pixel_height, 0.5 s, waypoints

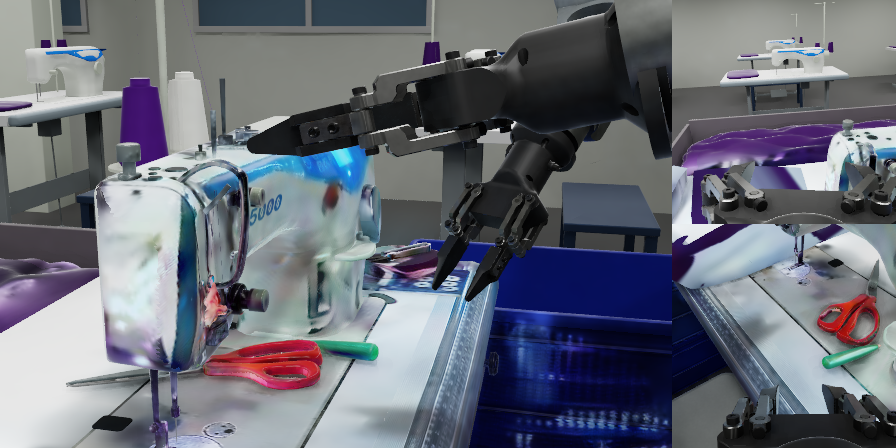R 118 253 790, -54 70 -46, -66 -1 75, 43. L -21 60 451, -90 24 37, 39 3 92, 89. Camera 327, 0 23 97, 100 0 0

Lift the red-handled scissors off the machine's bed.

R352336036495568507501
